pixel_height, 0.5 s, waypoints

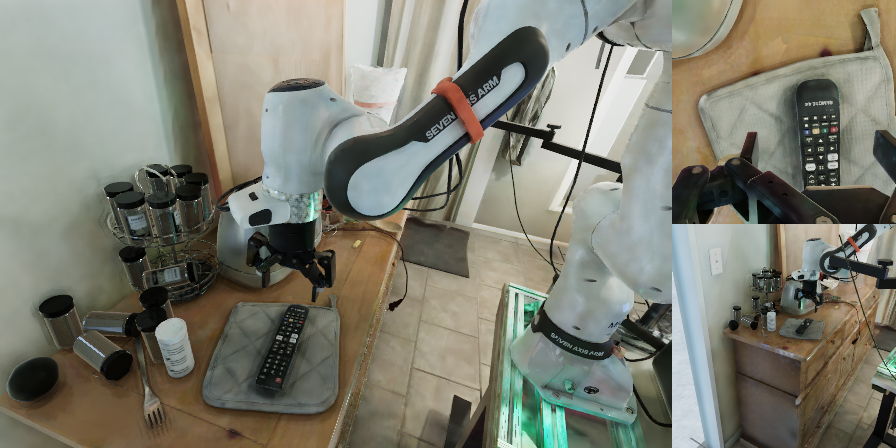R -54 412 427, -3 100 2, 96 3 -27, 88. Camera 498, 3 53 85, 100 -7 0

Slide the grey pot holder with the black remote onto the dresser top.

R295291090498502498500
